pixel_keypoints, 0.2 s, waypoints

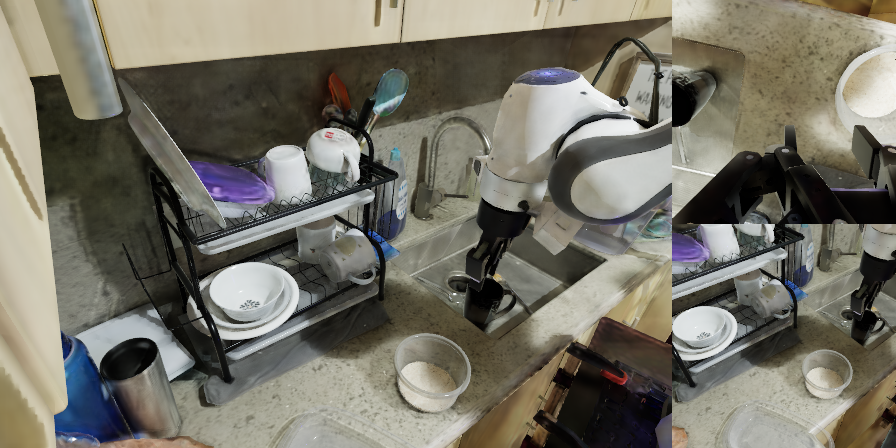R 257 91 678, 1 79 61, -69 45 -57, 46. Camera 816, 1 -85 -53

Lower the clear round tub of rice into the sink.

R659555543645619532624643526
